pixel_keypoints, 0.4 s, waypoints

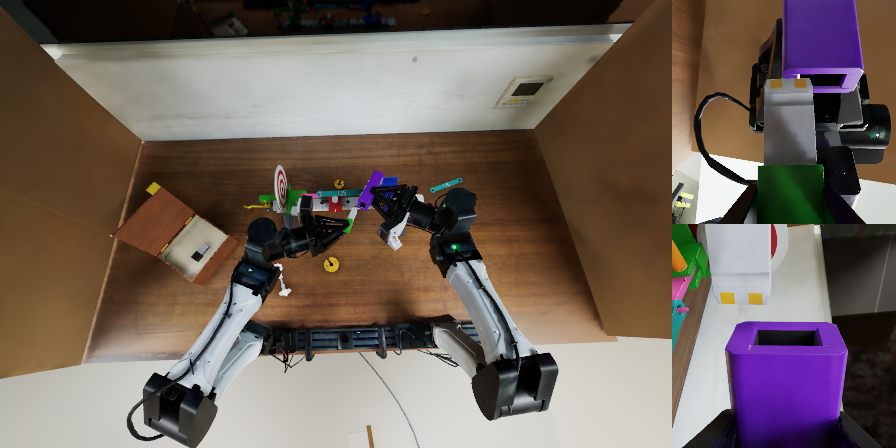R 93 -67 646, -89 -40 23, -1 -48 -88, 38. L 17 7 623, 95 -28 16, 0 -50 -87, 24. Camera 909, -1 -35 -94

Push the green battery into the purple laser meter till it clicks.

R586487500538464495540448511 L459521485512497486511507471
